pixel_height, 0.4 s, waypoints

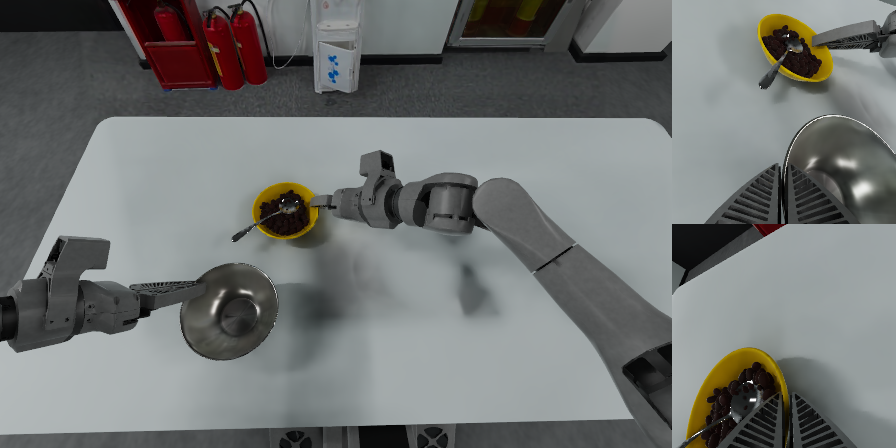R -33 605 385, -62 67 41, 77 61 17, 5. L -240 558 172, 58 73 38, 81 -46 -36, 4. Camera 642, 2 88 48, 100 -2 0

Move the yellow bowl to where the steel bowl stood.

R323204049500500500495 L197288084500500500496
